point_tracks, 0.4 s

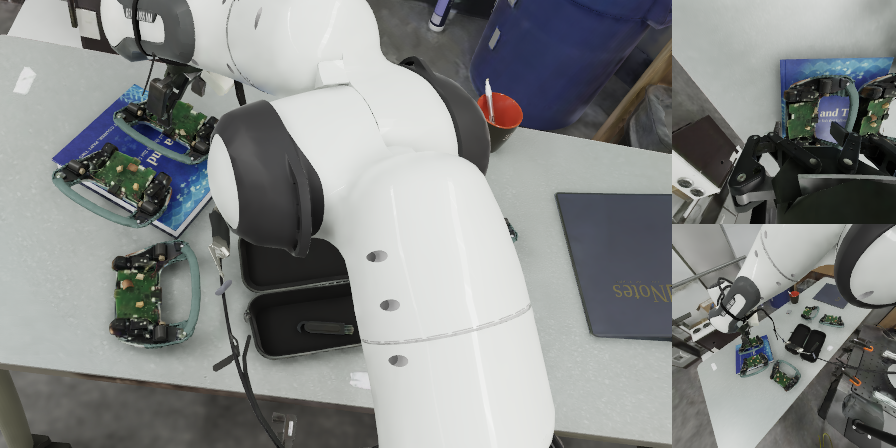R -251 -188 1040, -26 53 81, -46 67 -59, 82. Camera 888, 18 -54 -82
0: (187.2, 53.5, 0.943)
1: (199.9, 91.2, 1.070)
2: (162.2, 126.3, 1.010)

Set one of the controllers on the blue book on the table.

0: (187.1, 66.6, 0.964)
1: (199.4, 101.8, 1.091)
2: (162.3, 136.8, 1.031)
